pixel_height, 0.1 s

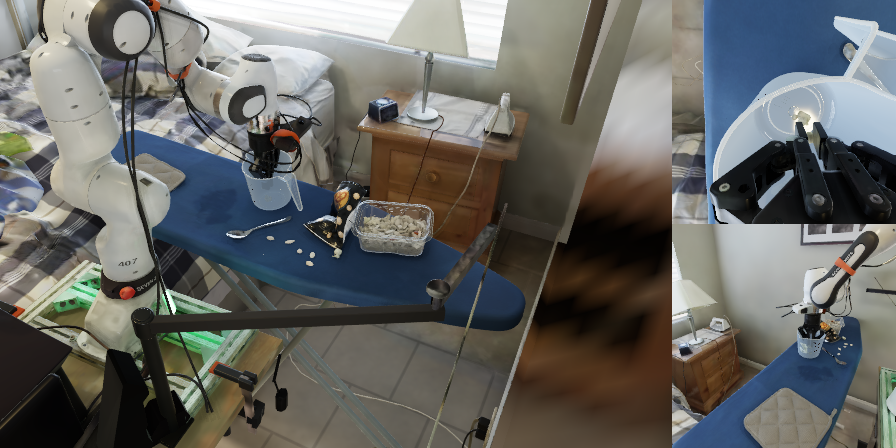R -178 863 1294, 0 100 0, -38 0 -93, 14. Camera 914, 0 61 79, 100 0 0

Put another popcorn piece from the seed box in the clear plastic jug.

R268182053500499500486
